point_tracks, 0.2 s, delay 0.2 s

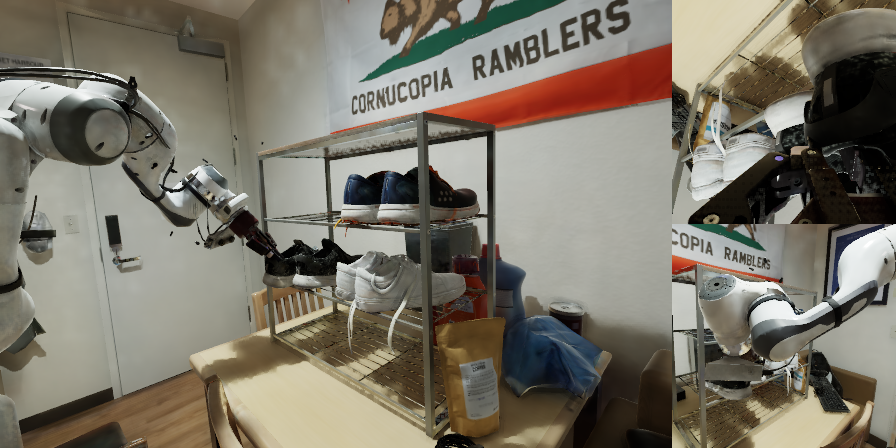R -171 100 955, 71 71 -4, 15 -10 98, 20. Camera 514, -6 -99 -12
0: (248.8, 229.2, 0.959)
1: (275.2, 259.5, 0.935)
2: (279.7, 256.8, 0.975)

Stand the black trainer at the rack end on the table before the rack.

0: (222.5, 220.2, 0.911)
1: (254.2, 247.4, 0.893)
2: (256.9, 246.4, 0.913)
